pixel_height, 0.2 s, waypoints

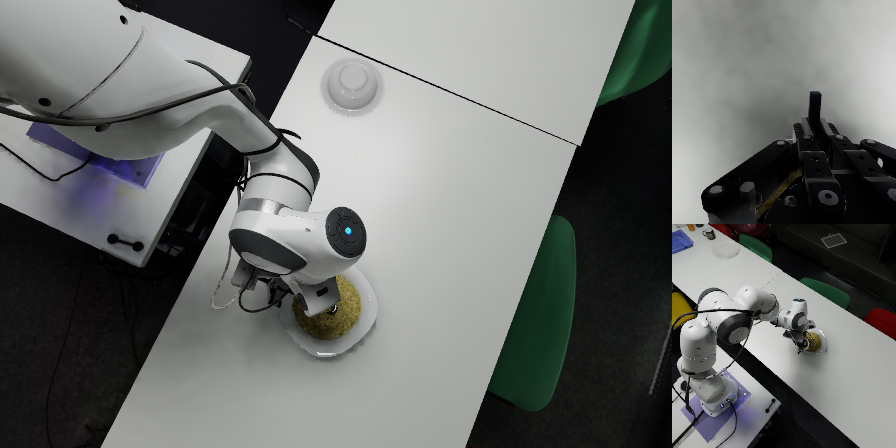R -135 734 -19, -44 87 -21, 25 35 90, 10. Camera 829, 0 99 15, 100 0 0

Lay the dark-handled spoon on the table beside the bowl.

R277282109461492522490
